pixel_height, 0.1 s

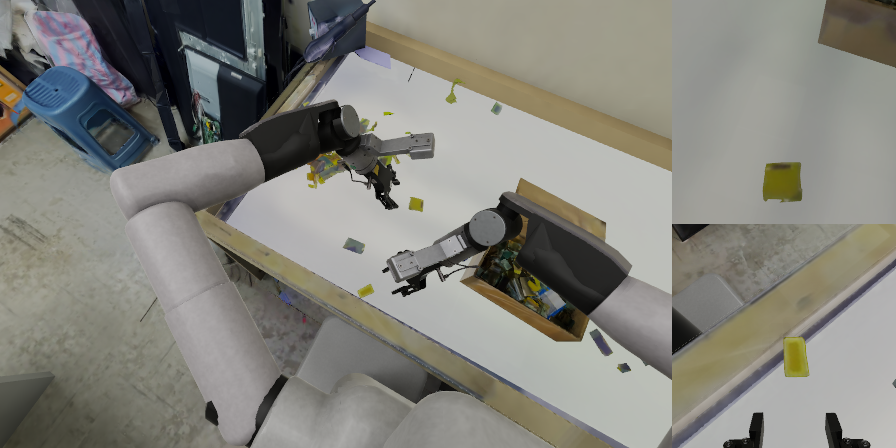R 134 700 131, -53 83 -20, -35 0 94, 44. L 150 696 346, 56 82 -10, -17 -1 -98, 59. Camera 747, 1 94 35, 100 -1 0

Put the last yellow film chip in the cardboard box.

R388281043499498501501 L394193051500500500501
